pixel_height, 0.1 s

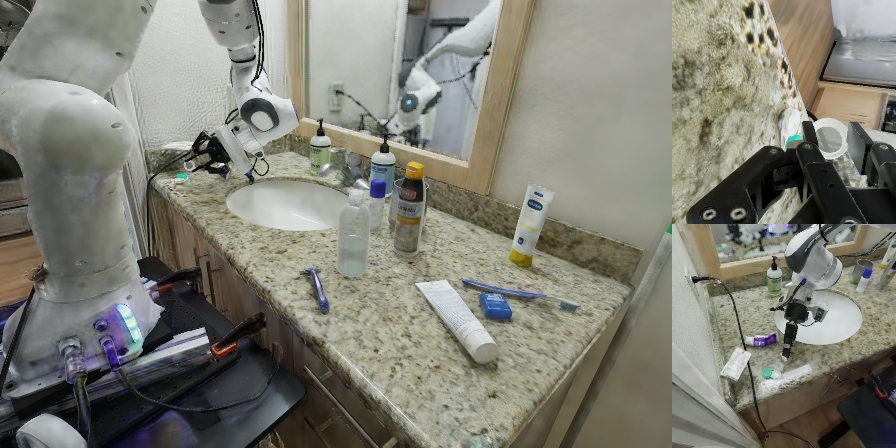R -413 313 1023, -89 46 -3, -46 -89 -1, 29. Camera 382, 1 44 90, 100 -3 0

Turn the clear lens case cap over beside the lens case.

R199166062540492508471
